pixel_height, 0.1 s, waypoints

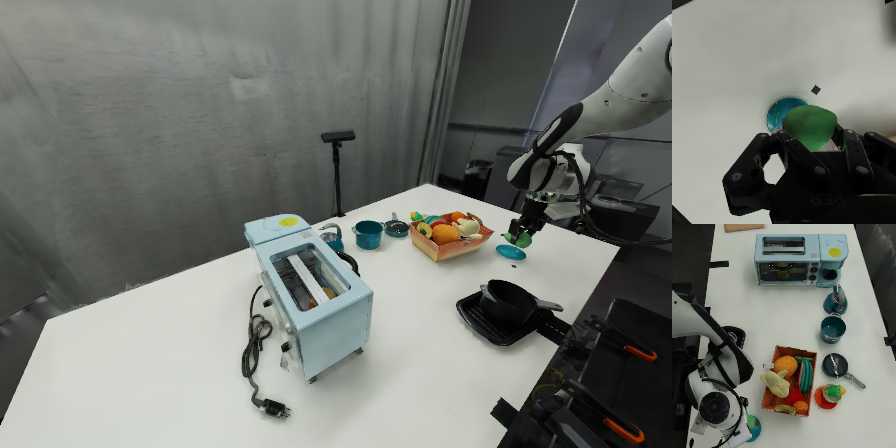R 667 502 697, -1 100 -2, -96 -2 -27, 59. Camera 587, -1 51 86, 100 2 0

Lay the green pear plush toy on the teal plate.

R517246046502498499460
